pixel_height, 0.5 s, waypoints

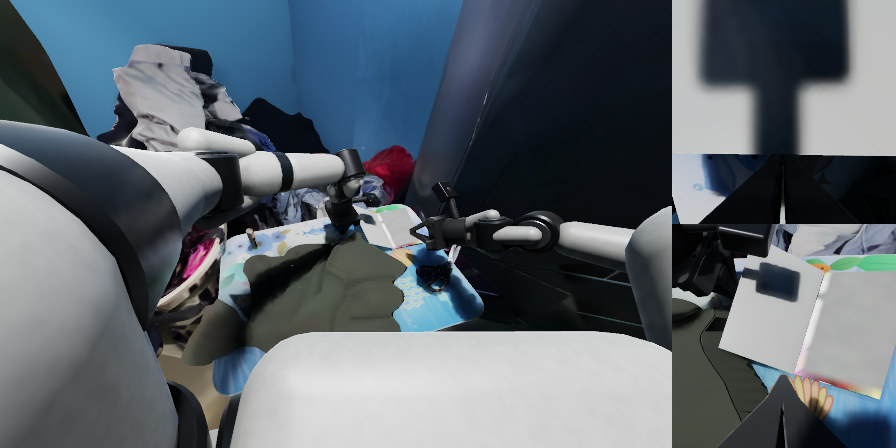R 197 444 389, -58 62 53, 80 32 51, 0. L 23 525 460, 6 100 2, 37 -1 -93, 1. Base. Camera 539, 0 73 68, 100 -1 0

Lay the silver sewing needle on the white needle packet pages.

R415233098501487495515 L345220062500500500499 B500500500
